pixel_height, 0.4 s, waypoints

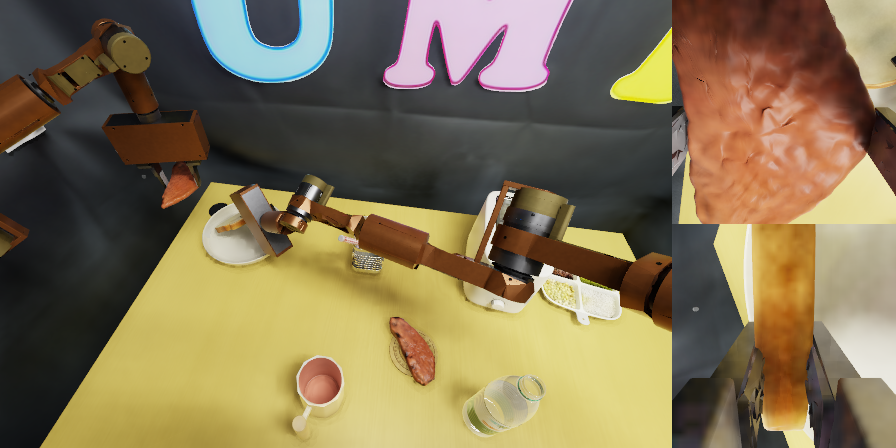R -226 594 524, -53 62 58, 43 79 -45, 11. L -336 461 518, -1 100 -1, 99 1 10, 60. Base. Head 0 50. Camera 686, -1 76 65, 100 1 0

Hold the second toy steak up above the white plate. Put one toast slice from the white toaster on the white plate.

R248222082500500500541 L181181225500500500494 B500500500
